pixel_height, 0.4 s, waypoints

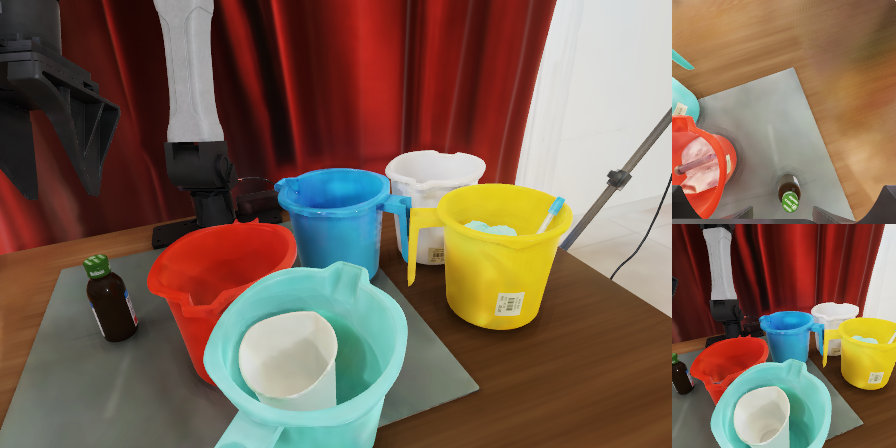R -246 124 350, 0 88 -47, -100 0 1, 52. Camera 310, -3 45 89, 100 7 0

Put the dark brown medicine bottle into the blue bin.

R075207155517503499502
